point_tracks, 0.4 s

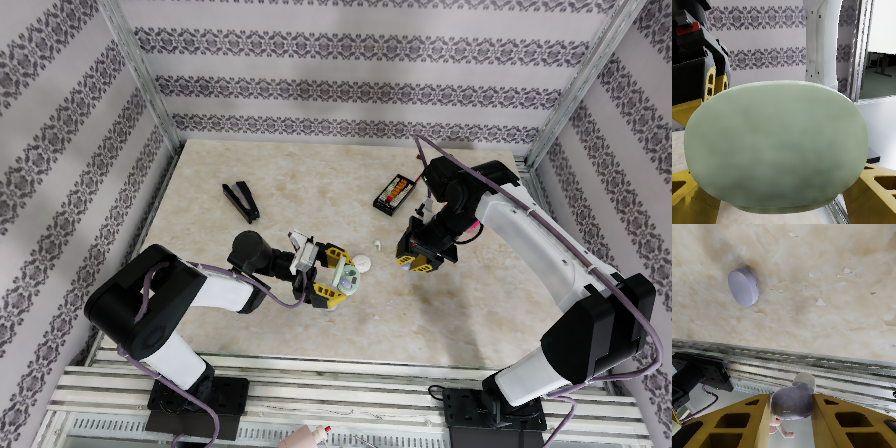R 146 80 719, -43 61 67, 89 42 18, 20. L 17 108 678, 96 20 -21, -29 79 -55, 58. Camera 837, 1 -57 -82
0: (445.9, 227.8, 0.638)
1: (399.7, 259.4, 0.715)
2: (416.4, 267.3, 0.722)
10: (286.7, 266.4, 0.703)
11: (339.3, 299.0, 0.656)
12: (350.4, 263.4, 0.699)

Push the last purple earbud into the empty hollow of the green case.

0: (430.9, 227.5, 0.584)
1: (371.1, 264.9, 0.622)
2: (384.6, 272.3, 0.643)
10: (287.5, 264.6, 0.703)
11: (339.6, 297.4, 0.658)
12: (350.7, 264.6, 0.695)
